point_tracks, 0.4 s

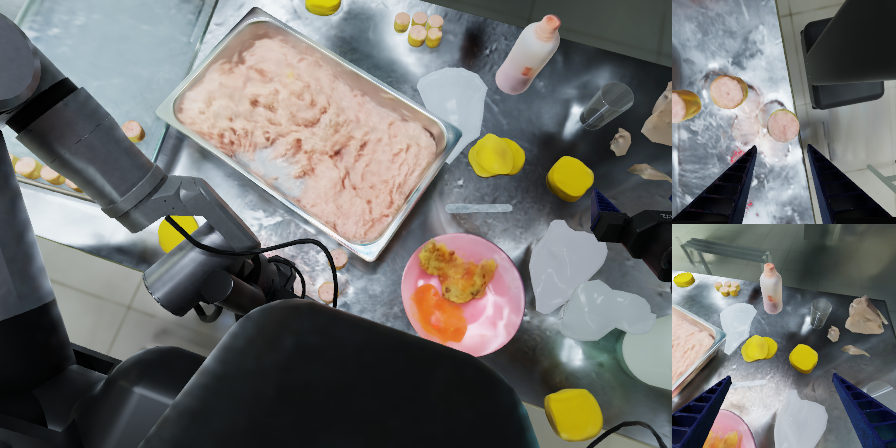R 404 -37 564, 5 -63 78, 100 7 -1, 103. L -92 141 730, 24 39 89, -47 85 -24, 52. Camera 807, 0 -28 -96
0: (690.7, 257.8, 0.471)
1: (590.5, 193.2, 0.565)
2: (683.1, 199.1, 0.563)
10: (255.1, 288.0, 0.623)
11: (272.6, 324.0, 0.722)
12: (293.4, 286.9, 0.739)

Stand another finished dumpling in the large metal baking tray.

10: (262.6, 294.0, 0.649)
11: (279.8, 326.3, 0.748)
12: (297.5, 293.9, 0.763)
